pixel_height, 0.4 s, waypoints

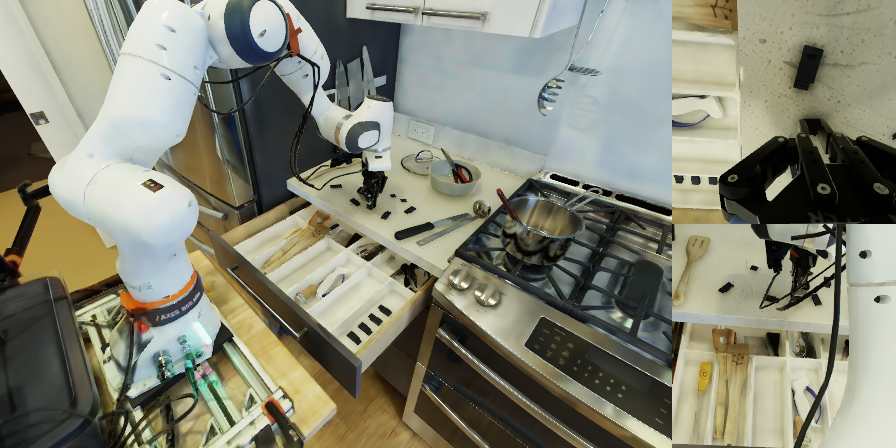R 109 619 891, 0 100 0, 66 0 75, 17. Camera 638, -1 62 79, 100 1 0

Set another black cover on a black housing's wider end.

R353183052500440500483
